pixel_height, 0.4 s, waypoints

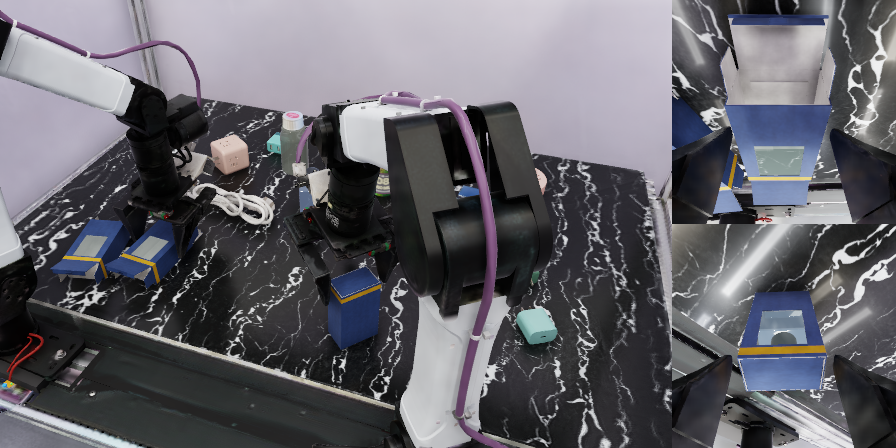R 23 549 558, -9 98 18, 89 0 46, 86. L -292 617 725, 2 100 6, 92 0 -39, 86. Camera 651, 0 63 78, 100 0 0

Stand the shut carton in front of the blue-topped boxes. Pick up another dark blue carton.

R353290089499497500485 L161245025500500500486
